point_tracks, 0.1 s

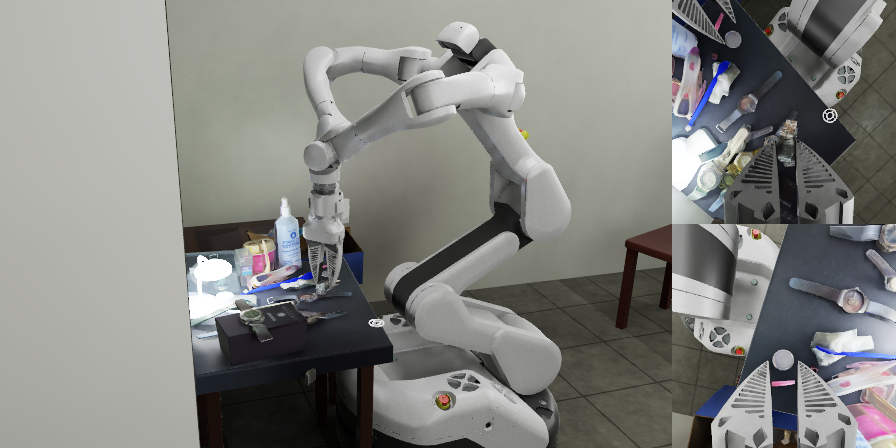R -24 110 2132, 0 94 35, -87 17 -47, 45. L -28 143 1838, 0 94 35, 87 18 -46, 32. Camera 877, 0 -94 -34
0: (327.8, 223.2, 2.091)
1: (337.4, 258.9, 2.147)
2: (318.3, 263.3, 2.117)
10: (325.1, 236.2, 1.796)
11: (334.0, 281.9, 1.826)
12: (316.6, 277.6, 1.850)

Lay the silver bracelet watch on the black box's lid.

0: (327.8, 223.2, 2.091)
1: (337.8, 258.8, 2.148)
2: (318.1, 263.3, 2.117)
10: (319.5, 237.2, 1.767)
11: (328.3, 282.8, 1.802)
12: (311.1, 280.0, 1.817)
